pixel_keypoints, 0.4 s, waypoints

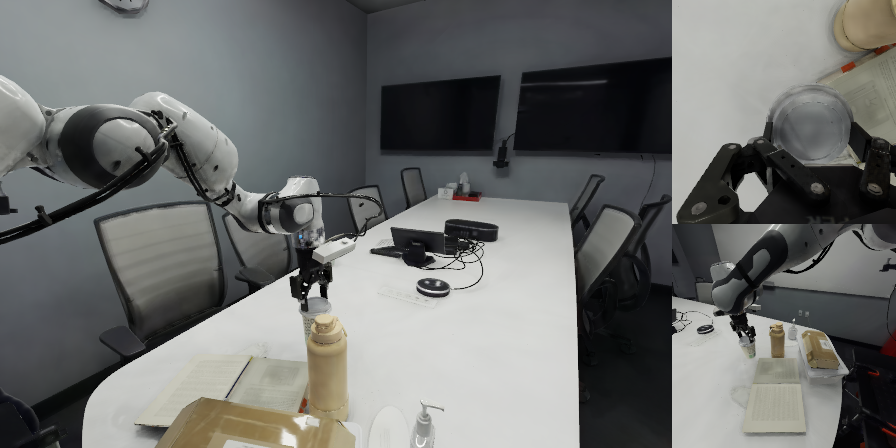R -58 219 896, 8 98 20, -62 21 -76, 76. Camera 638, -1 -97 -26

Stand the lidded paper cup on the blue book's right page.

R466564465483616471456640461
